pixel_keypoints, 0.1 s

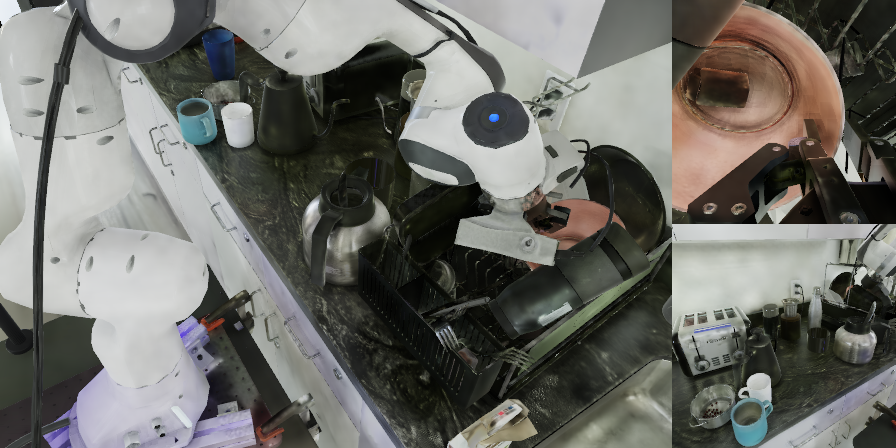R 319 6 867, 42 36 83, -83 -21 51, 26. Camera 775, 0 -70 -71

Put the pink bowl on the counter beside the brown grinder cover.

R682467498706513499675503501
